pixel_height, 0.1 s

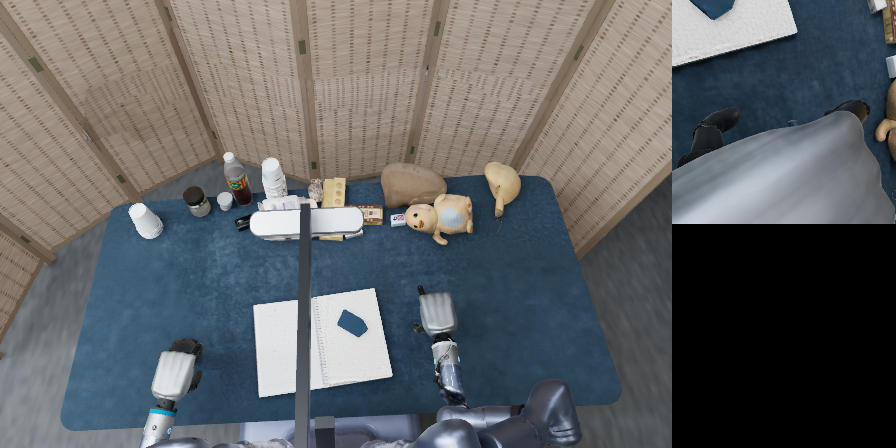R 214 1150 397, -26 86 45, 20 -40 89, 79, tips 17 70 136, 20 135 151, -9 77 98, -18 85 79, -40 99 85. L -367 1143 255, 25 86 46, 7 -49 87, 39, tips -18 88 112, -3 123 140, 9 86 83, 29 82 79, 45 94 67. Camera 1269, -2 87 50, 100 2 0

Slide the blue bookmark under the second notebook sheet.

R408307103492504496499 L213367108502516511501
